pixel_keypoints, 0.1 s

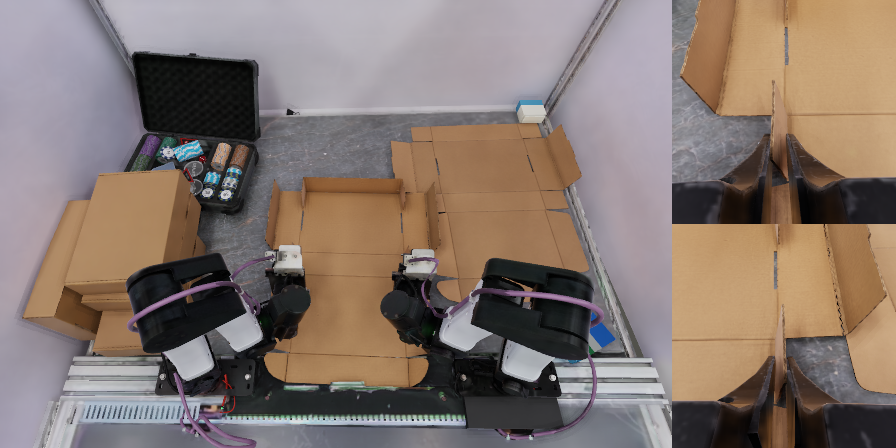R 164 93 873, 8 -75 65, 100 3 -8, 8. L -99 87 885, 1 -75 67, 100 1 -1, 9. Camera 852, -3 -49 -87

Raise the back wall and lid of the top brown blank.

R574631499566560499575561500 L452625501462556501452556501
